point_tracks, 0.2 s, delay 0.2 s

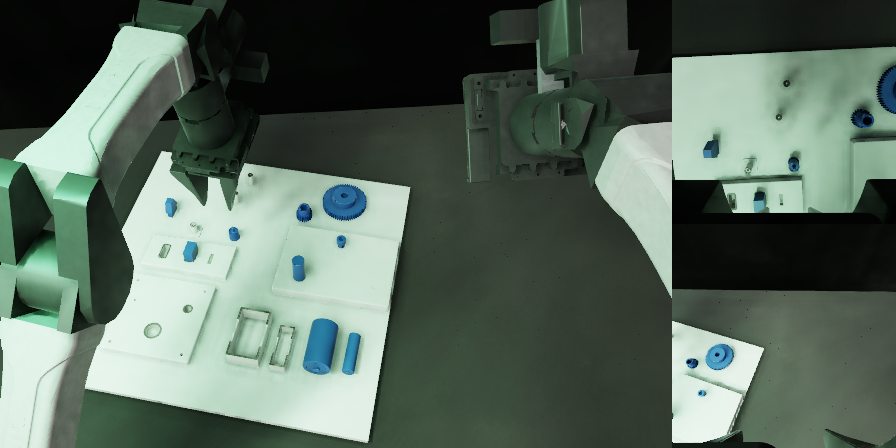R 180 -59 691, -11 -12 99, 99 -9 9, 70. L -151 -30 819, 6 46 88, 97 17 -15, 33. Camera 717, 0 -63 -78
0: (555.1, 174.1, 0.573)
1: (464.6, 172.0, 0.687)
2: (546.3, 165.3, 0.695)
10: (192.3, 145.7, 0.713)
11: (236.2, 203.5, 0.815)
12: (196.7, 196.5, 0.823)

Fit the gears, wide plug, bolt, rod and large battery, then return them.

0: (555.1, 174.3, 0.573)
1: (464.7, 172.0, 0.687)
2: (546.2, 165.4, 0.695)
10: (232.4, 146.5, 0.713)
11: (285.9, 188.6, 0.820)
12: (238.0, 177.5, 0.834)
